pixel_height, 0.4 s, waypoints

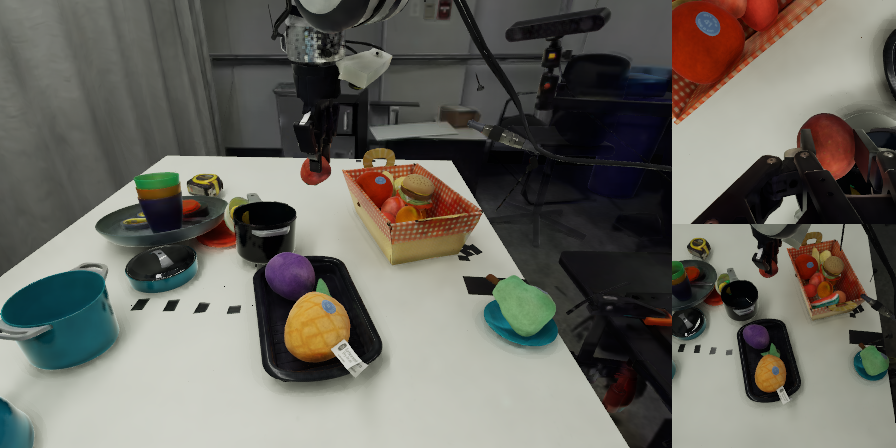R -28 227 642, 1 100 8, -36 8 -93, 34. Camera 399, 0 48 88, 100 0 0

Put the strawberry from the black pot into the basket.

R370165169494463499466
